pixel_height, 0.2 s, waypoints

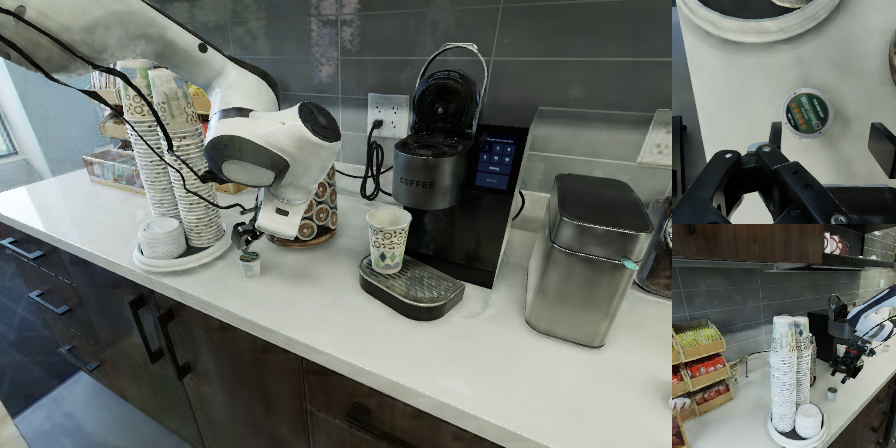R -167 367 621, -43 79 43, 71 1 70, 66. Camera 460, -1 47 88, 100 2 0

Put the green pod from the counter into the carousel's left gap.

R255242095501500500499
